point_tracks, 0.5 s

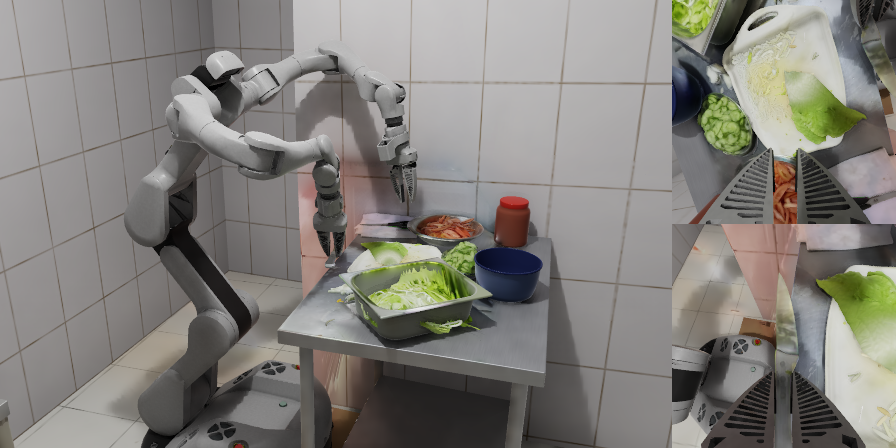R -9 89 2014, 5 75 66, 99 6 -15, 20. L 231 -85 2064, 19 95 26, -80 -1 60, 28. Camera 828, 0 -94 -34
0: (330.8, 223.9, 1.935)
1: (326.8, 251.7, 2.017)
2: (339.3, 252.6, 2.011)
10: (400.9, 162.0, 2.033)
11: (400.6, 198.0, 2.079)
12: (413.5, 197.7, 2.050)

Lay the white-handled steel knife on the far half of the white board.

0: (339.1, 212.6, 1.924)
1: (335.2, 241.0, 2.007)
2: (346.6, 241.8, 2.002)
10: (400.9, 162.0, 2.033)
11: (400.4, 198.0, 2.079)
12: (413.7, 197.7, 2.049)
